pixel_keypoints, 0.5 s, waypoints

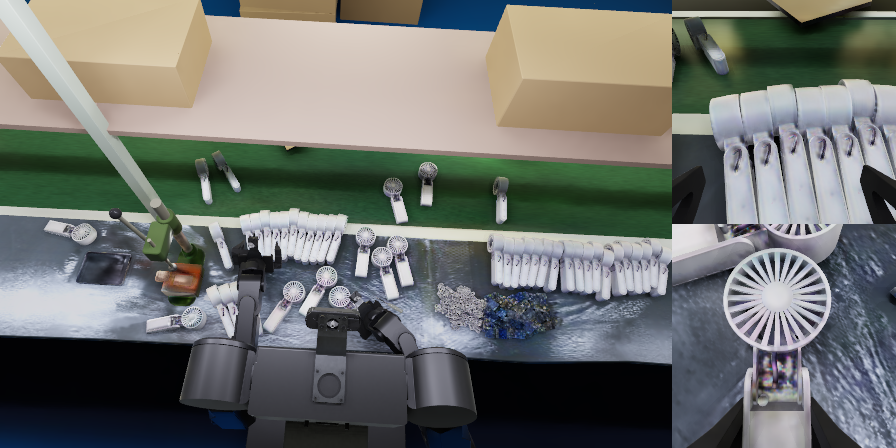R 62 275 1261, -45 -3 89, 71 -61 35, 37. L -236 63 1283, 0 -63 78, 100 3 2, 99. Camera 1268, 2 -47 -88

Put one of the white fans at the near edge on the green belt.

R543646489520636495524629485 L419571500
